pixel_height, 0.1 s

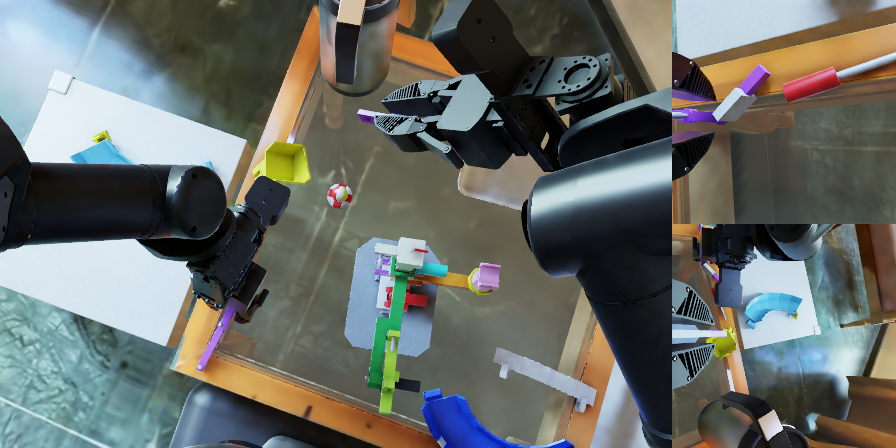R 58 706 245, -63 74 24, 47 13 87, 15. L -151 1049 81, -12 97 -23, 89 1 -45, 26. Camera 1086, 0 98 19, 100 0 0

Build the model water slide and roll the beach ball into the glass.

R394117380500500500485 L230310029500500500500
